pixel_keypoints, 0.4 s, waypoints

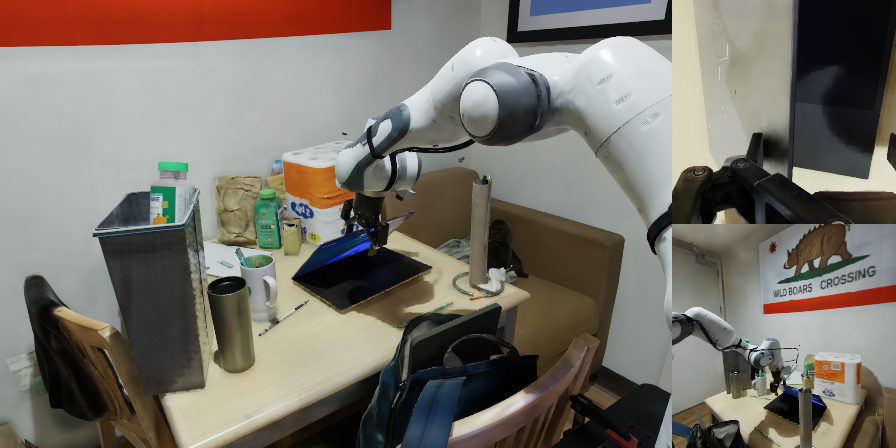R 62 58 1171, -14 84 52, 62 48 -61, 89. Camera 621, -4 -93 -36

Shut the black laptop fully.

R541507492524556487554583478
